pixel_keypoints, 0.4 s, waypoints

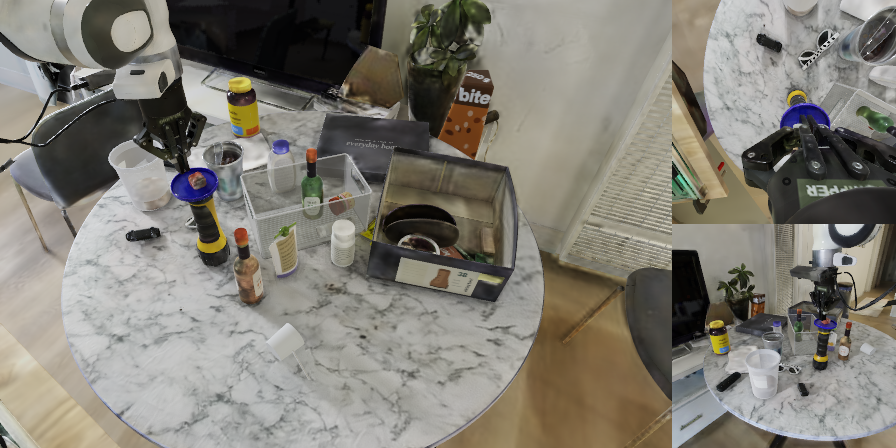R -283 -108 819, 1 74 67, 70 -48 52, 6. Camera 742, 2 -71 -70

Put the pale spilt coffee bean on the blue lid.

R333333520345423520355416516
